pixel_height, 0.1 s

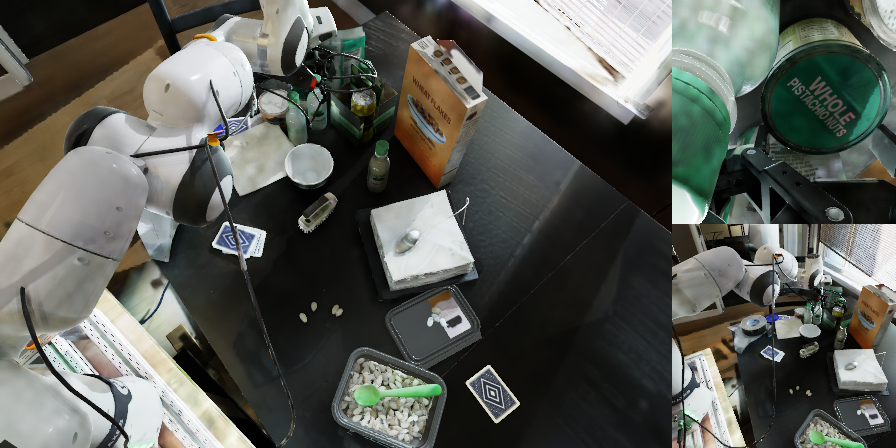R -66 835 827, 14 95 27, -91 1 42, 80. Camera 901, -1 90 44, 100 1 0

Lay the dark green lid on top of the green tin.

R312078066501501500508
